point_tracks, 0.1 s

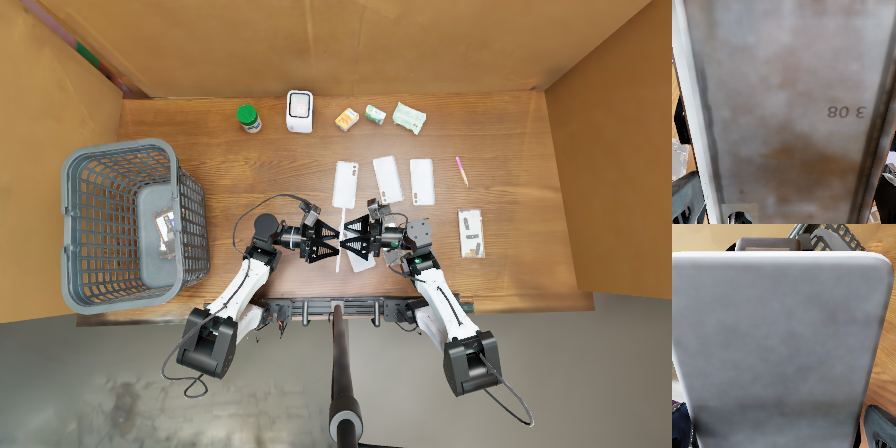R 25 28 767, -100 -7 5, 8 -48 88, 84. L -1 50 779, 99 12 0, -6 48 -88, 81. Camera 1019, 0 -15 -99
0: (391.5, 237.8, 0.761)
1: (344.5, 245.3, 0.721)
2: (346.4, 225.2, 0.812)
10: (290.9, 237.0, 0.779)
11: (334.3, 253.3, 0.735)
12: (336.5, 233.0, 0.824)

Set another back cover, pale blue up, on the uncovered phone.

0: (391.5, 237.8, 0.760)
1: (344.6, 244.5, 0.724)
2: (346.4, 225.9, 0.808)
10: (290.8, 237.0, 0.779)
11: (334.3, 252.7, 0.737)
12: (336.4, 233.3, 0.822)
